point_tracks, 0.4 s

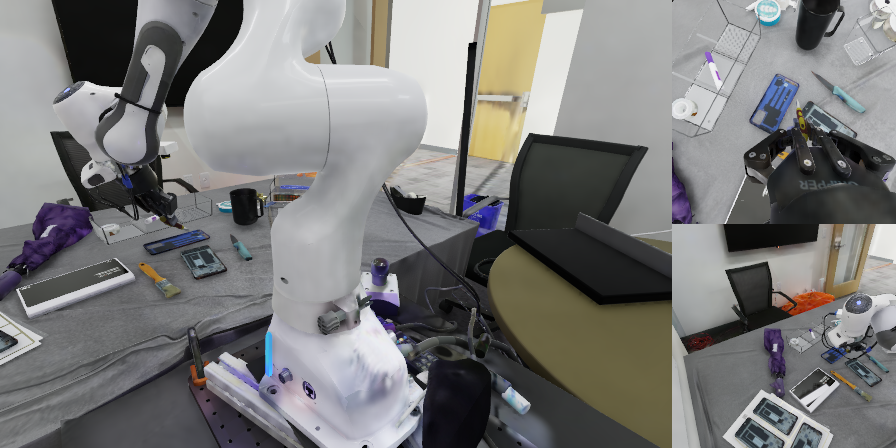R -424 -13 880, 19 67 72, 93 11 -34, 18. Camera 433, 0 -92 -38
0: (141.3, 183.5, 0.794)
1: (163.7, 218.2, 0.887)
2: (175.1, 219.7, 0.874)

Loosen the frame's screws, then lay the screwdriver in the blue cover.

0: (113.8, 210.5, 0.848)
1: (159.9, 223.5, 0.945)
2: (162.7, 225.5, 0.932)
